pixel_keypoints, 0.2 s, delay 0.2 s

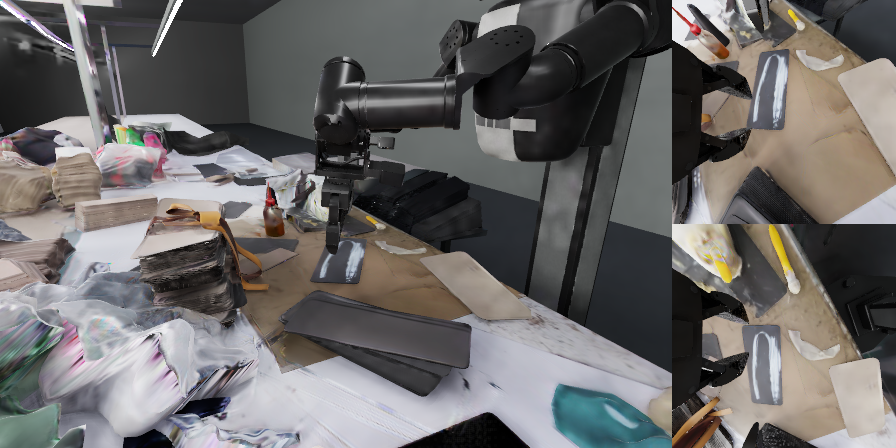R 31 -36 1123, -4 100 5, -13 5 -99, 55. L -2 43 885, -3 81 58, -14 57 -81, 54. Camera 411, 0 -95 -32

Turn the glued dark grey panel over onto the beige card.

R513441514513502507511504547 L502492532497573519502548516
